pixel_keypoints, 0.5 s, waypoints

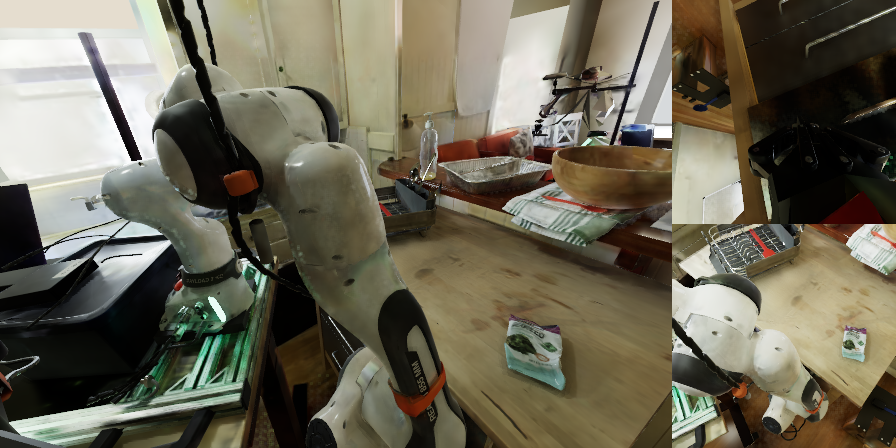R 210 432 556, 68 38 63, -28 -66 70, 0. Camera 500, -11 -90 -43

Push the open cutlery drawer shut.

R577794515605791517601780508
